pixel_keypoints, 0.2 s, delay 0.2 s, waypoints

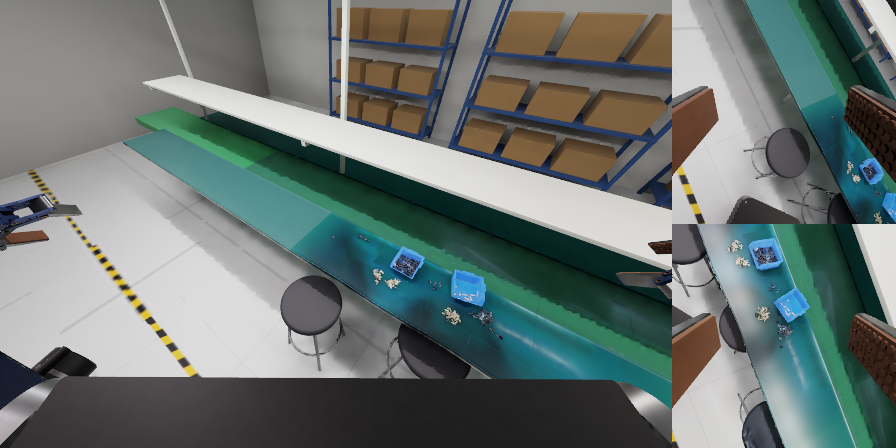R 502 66 381, -4 20 98, 81 -57 15, 75. L -529 -2 440, -1 -9 100, 81 -58 -5, 75. Base. Camera 969, 0 -71 -70

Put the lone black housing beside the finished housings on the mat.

R897554500781584500816534500 L134509500246477500209520500 B509502510
